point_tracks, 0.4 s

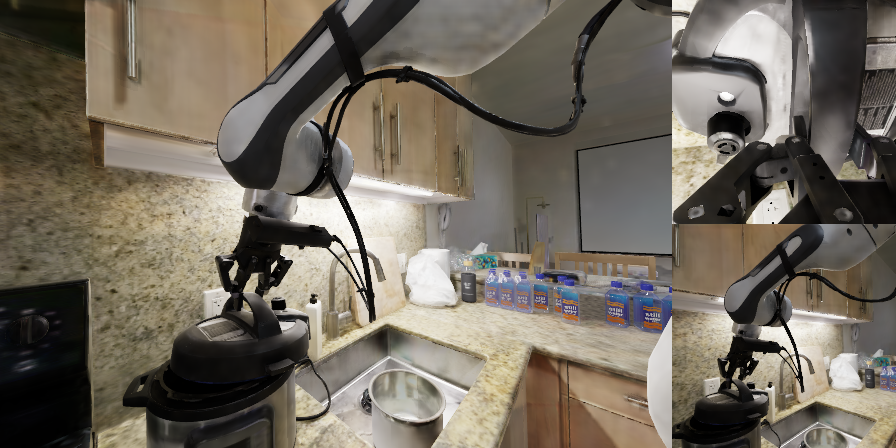R -163 144 432, -26 96 14, -73 -9 -68, 29. Camera 588, -2 -100 1
0: (261.6, 240.5, 0.414)
1: (260.4, 300.2, 0.448)
2: (234.4, 303.7, 0.415)

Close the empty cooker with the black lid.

0: (249.7, 234.8, 0.413)
1: (241.6, 293.8, 0.444)
2: (230.7, 295.1, 0.430)
